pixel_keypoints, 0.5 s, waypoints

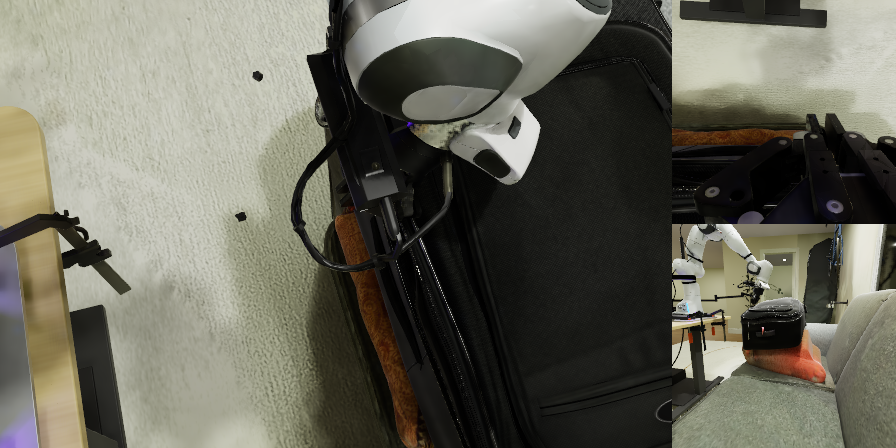R 15 -32 758, -42 39 82, -28 -91 29, 10. Camera 1049, 0 -37 -93

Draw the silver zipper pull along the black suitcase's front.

R607485470543571475538543471
